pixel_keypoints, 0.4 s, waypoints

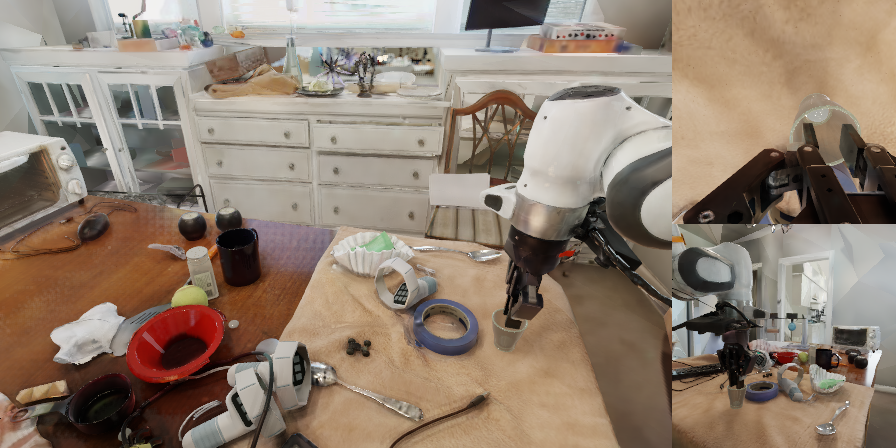R 282 146 596, 1 86 51, -27 50 -83, 25. Camera 507, -1 -86 -51

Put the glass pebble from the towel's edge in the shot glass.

R672494524651573528656605514
